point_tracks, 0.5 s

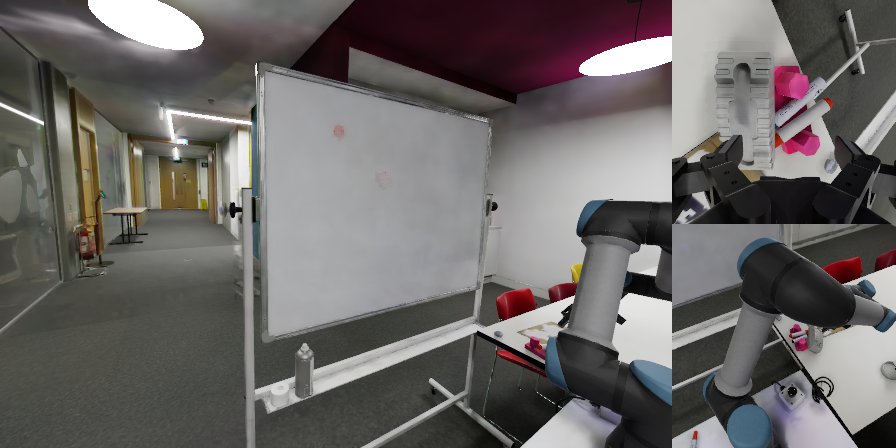R 943 435 1087, -60 78 16, -79 -61 -4, 81. Camera 654, 3 -99 -13
0: (591.8, 310.1, 1.068)
1: (578.8, 339.1, 1.089)
2: (559.8, 324.4, 1.085)

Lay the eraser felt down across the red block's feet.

0: (600.7, 319.8, 1.064)
1: (587.5, 348.7, 1.086)
2: (568.4, 333.9, 1.082)
